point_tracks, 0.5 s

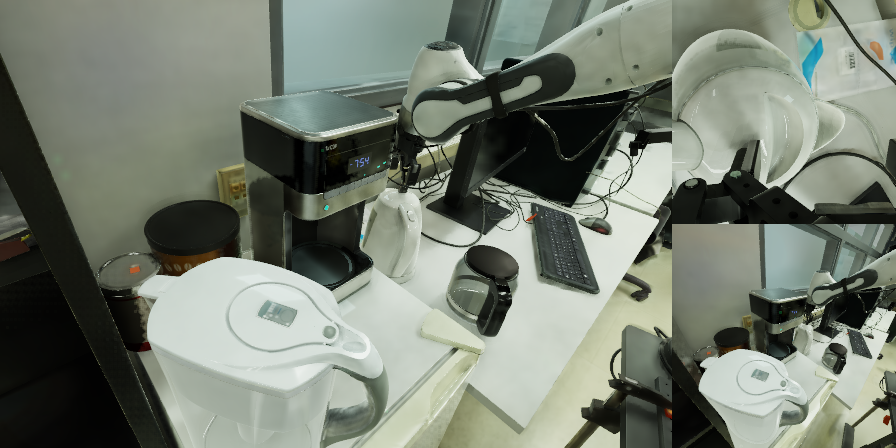R 160 -114 916, -13 66 74, -14 -75 64, 87. Camera 653, 7 -83 -55
0: (410.2, 142.4, 0.827)
1: (402.7, 194.9, 0.881)
2: (392.2, 167.3, 0.950)

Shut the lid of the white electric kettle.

0: (408.5, 144.2, 0.830)
1: (401.8, 196.2, 0.886)
2: (391.3, 168.3, 0.954)
